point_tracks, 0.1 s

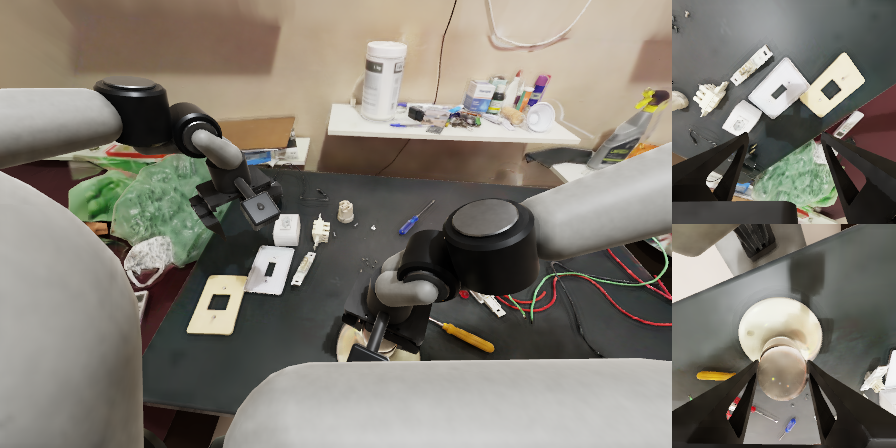R 67 166 410, -1 71 70, -91 -30 29, 57. L -165 -2 496, 0 71 70, -76 46 -46, 89. Base. Camera 487, 0 -70 -71
0: (392.6, 290.6, 0.326)
1: (405.0, 343.7, 0.399)
2: (356.6, 322.3, 0.422)
10: (228.4, 167.0, 0.411)
11: (217.8, 237.3, 0.470)
12: (272.3, 210.2, 0.521)
base: (0.000, 0.000, 0.000)

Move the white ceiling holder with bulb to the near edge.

0: (389.9, 293.8, 0.330)
1: (400.2, 343.6, 0.406)
2: (356.7, 324.7, 0.426)
10: (228.5, 167.2, 0.411)
11: (217.9, 237.4, 0.470)
12: (272.4, 210.4, 0.521)
